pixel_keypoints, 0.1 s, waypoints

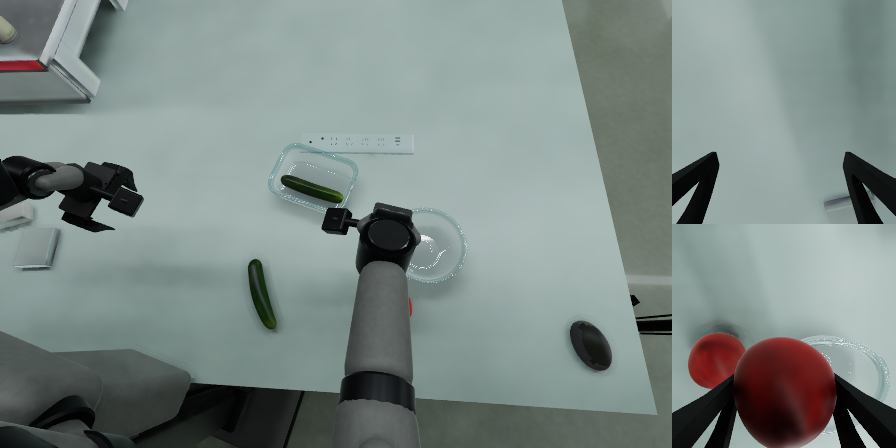R 91 45 631, 6 32 94, 27 -92 29, 62. L -454 -35 695, 6 33 94, -34 89 -29, 89. Base. Camera 758, -6 -33 -94

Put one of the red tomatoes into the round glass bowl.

R599474520580535519589482515 L240436501272510499299442501 B500500500
